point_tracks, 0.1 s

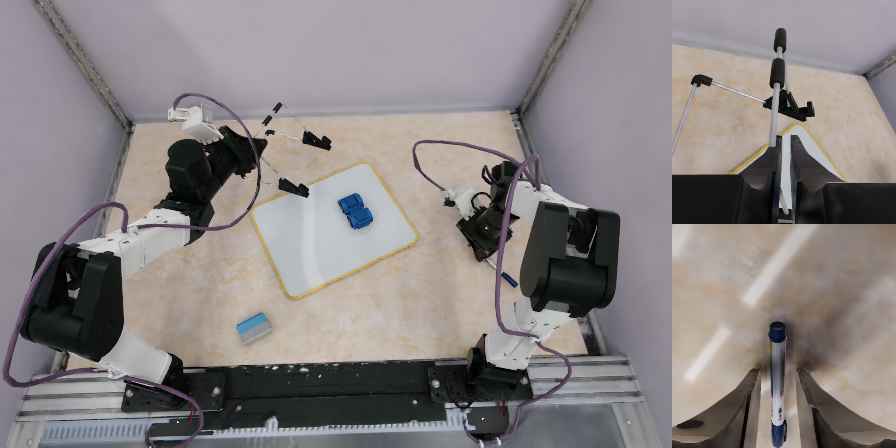R 346 66 945, -10 38 92, 77 -55 31, 27. L -165 -173 848, 40 -76 51, 76 -3 -65, 4. Camera 874, -2 -50 -87
0: (506.7, 233.5, 0.834)
1: (475.3, 257.5, 0.937)
2: (488.4, 246.1, 0.952)
10: (228.0, 182.5, 0.787)
11: (262.1, 141.7, 0.840)
12: (254.9, 143.6, 0.856)

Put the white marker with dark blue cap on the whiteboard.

0: (506.8, 234.8, 0.837)
1: (479.6, 255.7, 0.944)
2: (485.1, 250.9, 0.950)
10: (262.5, 177.3, 0.799)
11: (295.5, 141.4, 0.860)
12: (289.2, 143.1, 0.873)
